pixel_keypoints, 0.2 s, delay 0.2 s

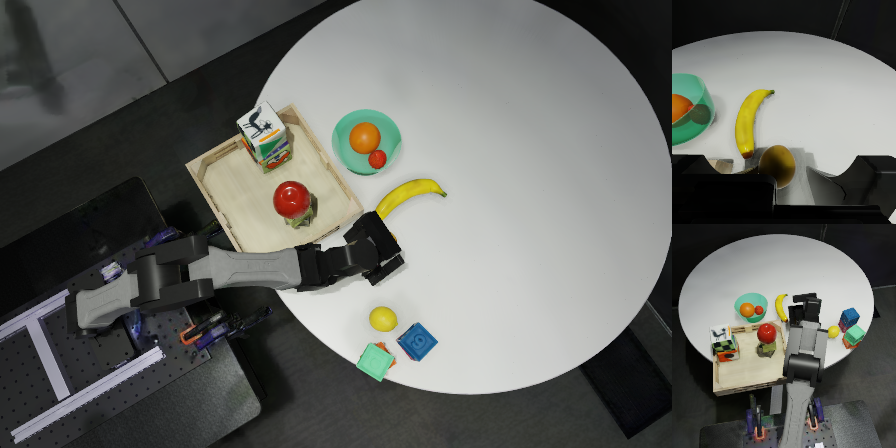R 96 55 1103, 70 -28 66, 53 82 -21, 73. Camera 1123, -1 -24 -97

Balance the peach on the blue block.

R509559510533504510558561510
